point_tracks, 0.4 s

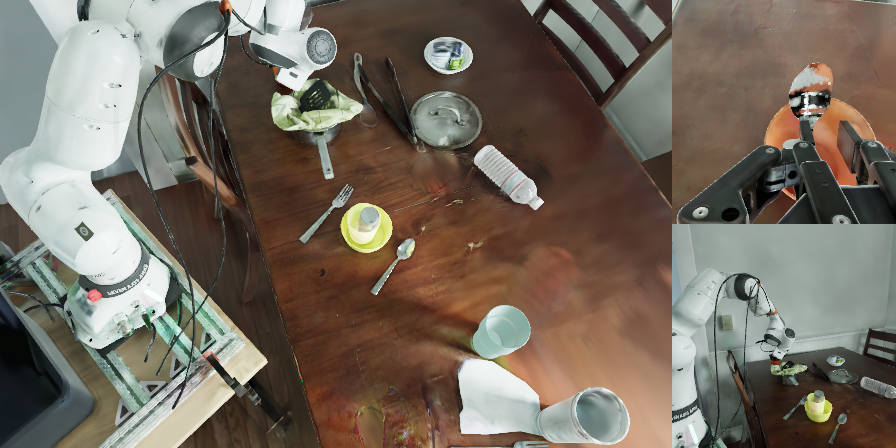R -138 -454 1348, -32 -26 91, 90 -40 20, 25. Camera 1088, 0 -44 -90
0: (295.7, 53.5, 1.239)
1: (277.1, 58.8, 1.344)
2: (292.4, 53.2, 1.353)

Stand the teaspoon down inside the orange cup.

0: (295.0, 53.6, 1.236)
1: (276.4, 59.0, 1.341)
2: (291.6, 53.5, 1.350)
